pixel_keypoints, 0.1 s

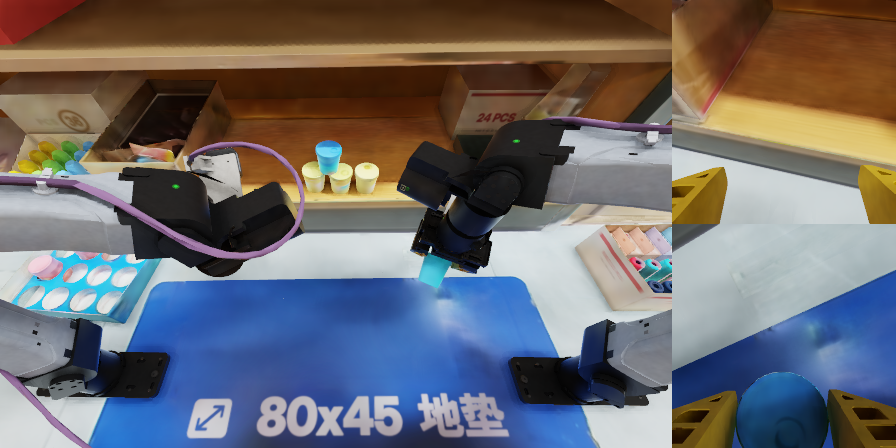R 181 56 495, 3 46 89, 91 35 -21, 47. L -170 -40 489, -19 -41 89, 97 -20 11, 72. Camera 555, -1 -60 -80

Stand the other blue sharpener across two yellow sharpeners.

R623497497594533497607538517 L370526497404464495346488476
